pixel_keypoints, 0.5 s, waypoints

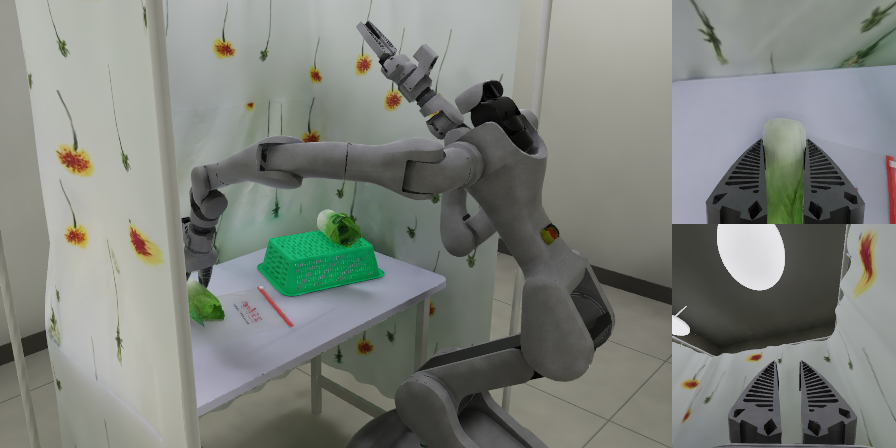R 81 -534 1801, -64 -76 7, 45 -31 84, 40. L -406 188 1840, -27 76 60, 76 -22 61, 71. Camera 857, 0 -94 -34

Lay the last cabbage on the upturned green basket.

R558257500 L399474527406518524380527532
